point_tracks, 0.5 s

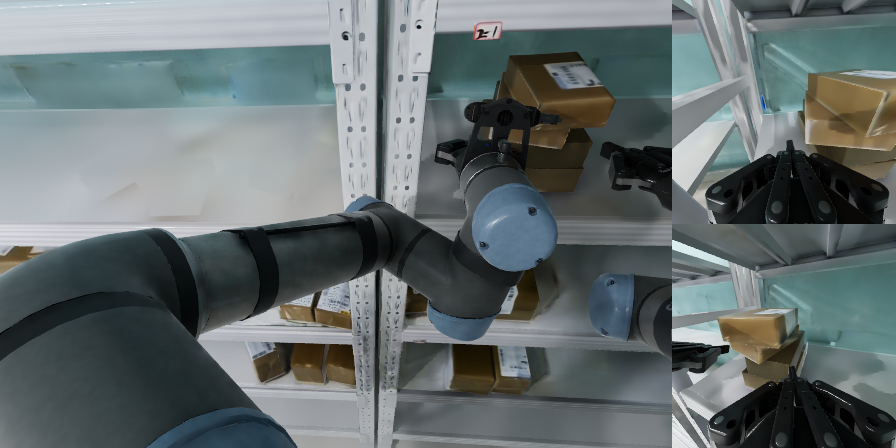R 408 -109 630, -28 -50 82, 95 -24 17, 0. L 220 -131 680, 15 -45 88, 99 11 -11, 0. Camera 514, -6 -69 -73
0: (687.2, 184.6, 0.531)
1: (604.3, 152.3, 0.628)
2: (615.6, 149.4, 0.632)
10: (484.5, 167.4, 0.574)
11: (479.0, 143.2, 0.679)
12: (466.3, 142.0, 0.681)

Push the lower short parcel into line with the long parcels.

0: (688.4, 181.1, 0.510)
1: (605.5, 146.1, 0.607)
2: (617.6, 143.6, 0.610)
10: (488.2, 148.5, 0.556)
11: (477.0, 126.3, 0.662)
12: (463.9, 126.1, 0.664)
